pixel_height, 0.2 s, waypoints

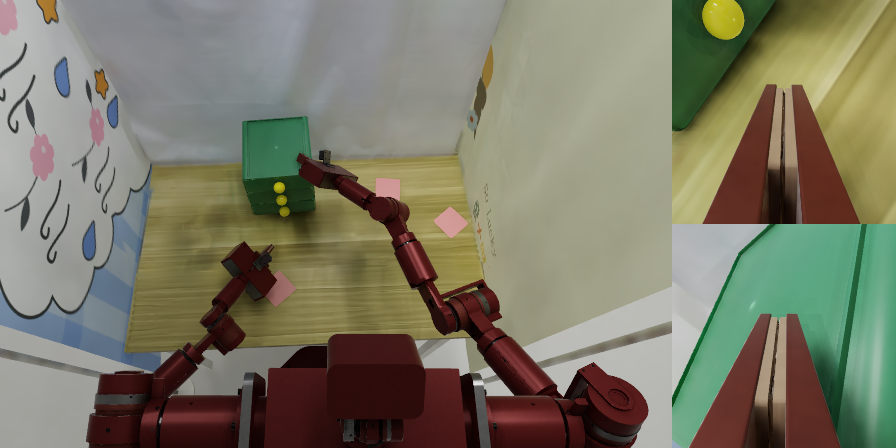R -74 1081 652, -68 31 66, 62 73 30, 0. L -175 1260 462, 38 49 78, 60 51 -61, 0. Camera 1313, 1 92 40, 100 -1 0

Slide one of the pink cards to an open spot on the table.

R302159232 L268252053499500495500
